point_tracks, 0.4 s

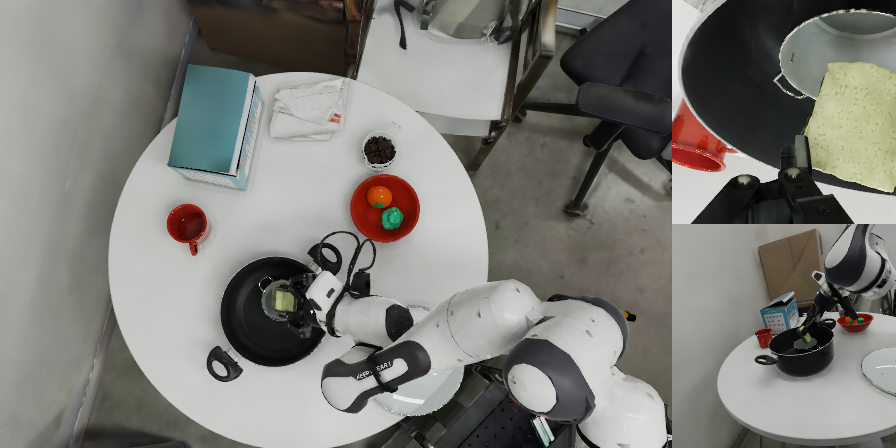R -116 164 1332, -67 -4 74, -4 100 1, 46. Camera 1471, 0 -16 -99
0: (318.3, 308.0, 1.243)
1: (282.5, 285.2, 1.332)
2: (281.2, 315.7, 1.332)

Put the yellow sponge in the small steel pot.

0: (317.5, 308.2, 1.242)
1: (281.4, 294.1, 1.330)
2: (280.8, 306.8, 1.331)
